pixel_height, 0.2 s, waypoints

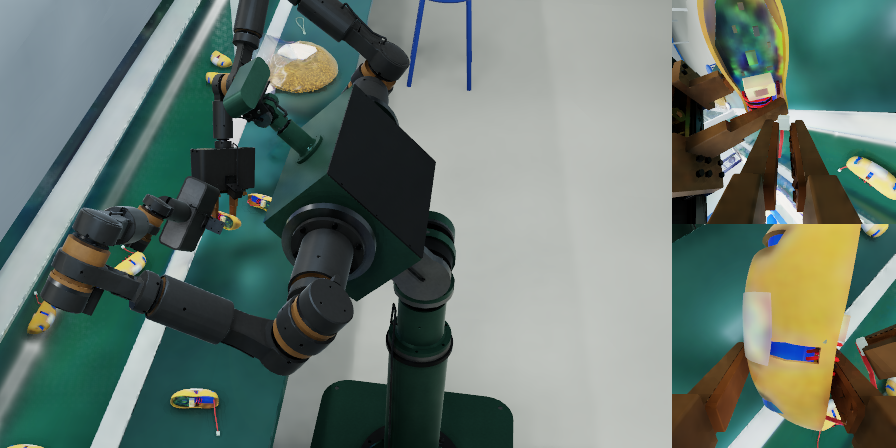R -239 1174 1548, 0 87 -50, -74 -34 -59, 36. L -268 1155 1511, 19 67 71, -41 72 -57, 5. Base. Camera 1331, 0 61 79, 100 0 0

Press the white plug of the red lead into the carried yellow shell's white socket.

R225219154500498500494 L207226166501513510497
